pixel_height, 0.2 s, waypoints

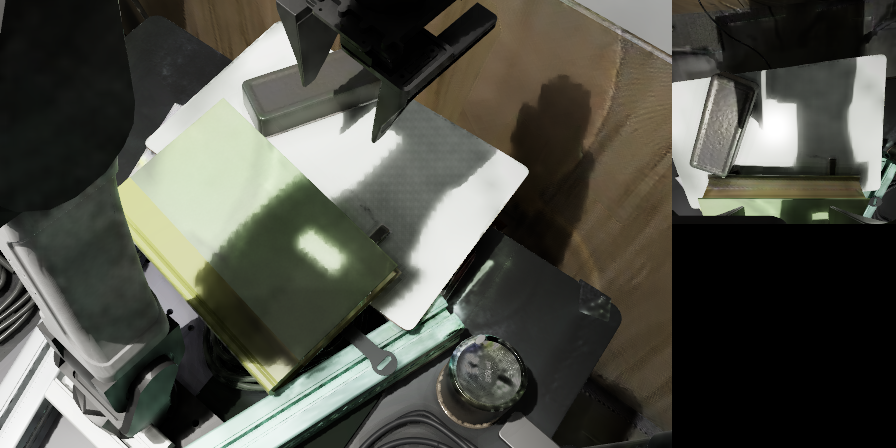R 8 430 329, 1 100 2, 71 1 -70, 73. Camera 586, 1 89 46, 100 -1 0

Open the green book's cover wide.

R331120148490502510500
